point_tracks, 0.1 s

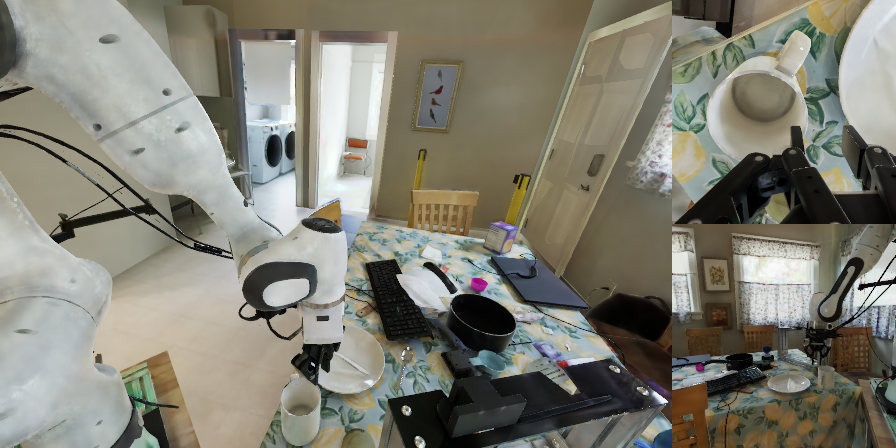R -35 315 577, -4 92 40, 62 -29 73, 34. Camera 650, 5 -91 -40
0: (320.4, 329.1, 0.529)
1: (310.6, 381.2, 0.557)
2: (327.6, 363.7, 0.597)

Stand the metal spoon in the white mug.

0: (355.3, 321.0, 0.557)
1: (340.4, 366.8, 0.594)
2: (361.5, 358.3, 0.616)
